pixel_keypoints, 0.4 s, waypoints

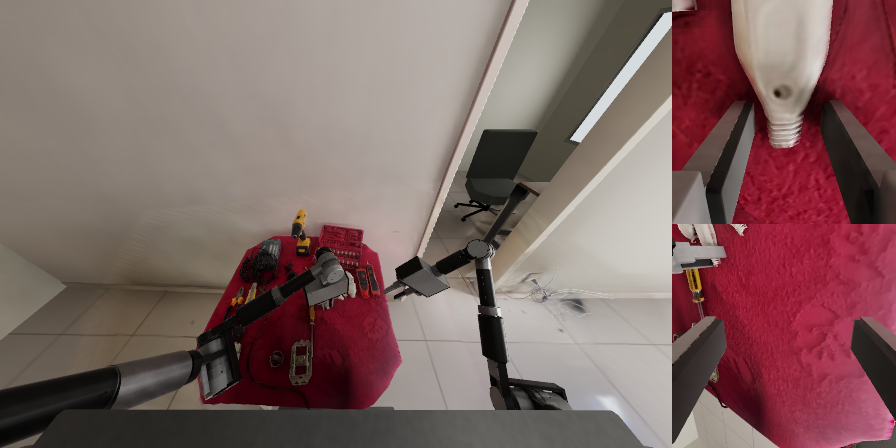R 193 240 646, -65 59 49, 76 50 41, 49. L -33 316 728, 1 78 63, 93 -24 29, 26. Base. Camera 718, 0 -77 -63

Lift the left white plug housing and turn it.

R586580500548597497563610503 L490596500494620495489623505 B500500500
